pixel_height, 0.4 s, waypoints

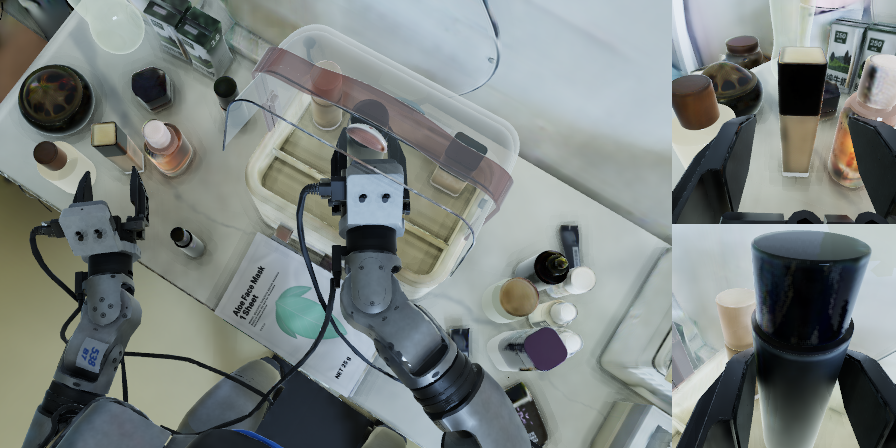R 32 633 223, -2 15 99, 100 -1 2, 41. L -273 763 217, -12 15 98, 99 0 12, 52. Camera 863, 0 98 21, 100 0 0

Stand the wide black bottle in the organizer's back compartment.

R370110215498509500488 L111178100500499500501
